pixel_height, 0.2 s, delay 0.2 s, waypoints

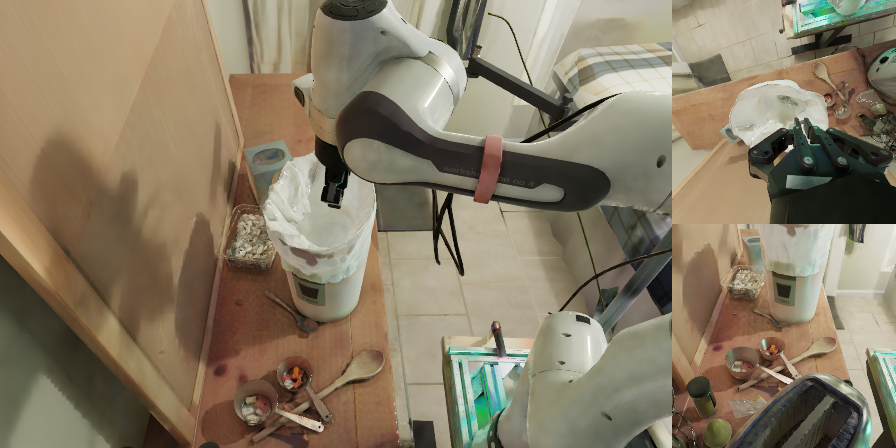R 0 547 556, -5 99 16, -20 15 -97, 12. Camera 941, 0 74 67, 100 0 0

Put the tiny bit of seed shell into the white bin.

R331174392487487495488
